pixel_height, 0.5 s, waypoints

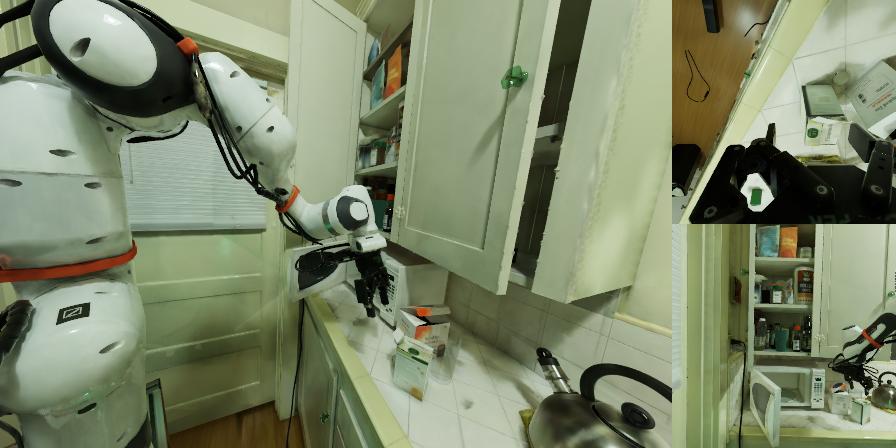R 140 294 499, 27 95 -19, 62 -2 79, 81. Camera 496, 1 13 99, 100 -7 0

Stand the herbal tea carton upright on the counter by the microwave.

R402318186507498511499
